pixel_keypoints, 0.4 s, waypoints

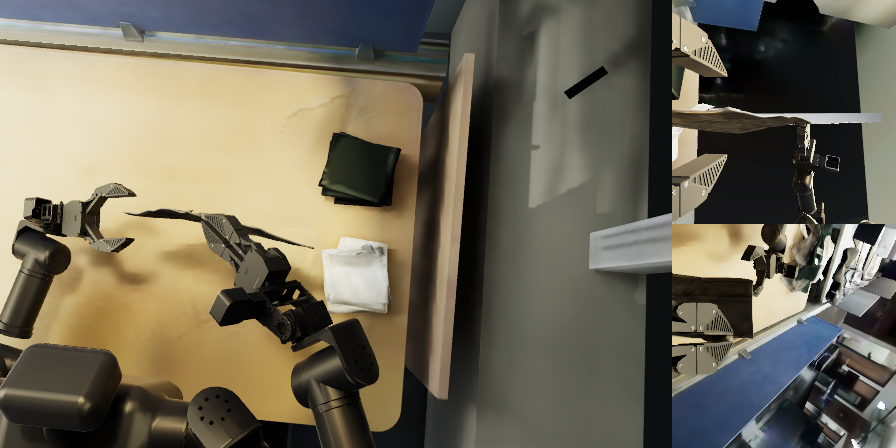R -216 -3 982, -66 -58 47, 45 -81 -37, 9. L -434 -16 1199, 93 -4 -37, 0 99 -12, 91. Camera 1435, 0 -13 -99

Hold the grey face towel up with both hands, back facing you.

R418560500376504498380491502 L260492495303525495304452495
